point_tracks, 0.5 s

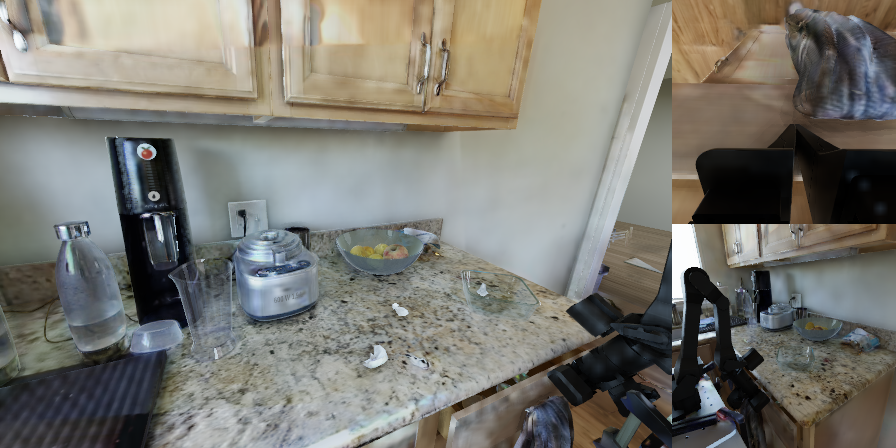R 510 360 594, -17 76 63, -92 11 -37, 0. Camera 422, 2 -96 -29
0: (608.7, 362.4, 0.519)
1: (567.8, 384.2, 0.598)
2: (562.3, 387.2, 0.591)

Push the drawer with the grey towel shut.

0: (606.4, 373.1, 0.524)
1: (556.8, 380.9, 0.619)
2: (551.4, 383.8, 0.612)
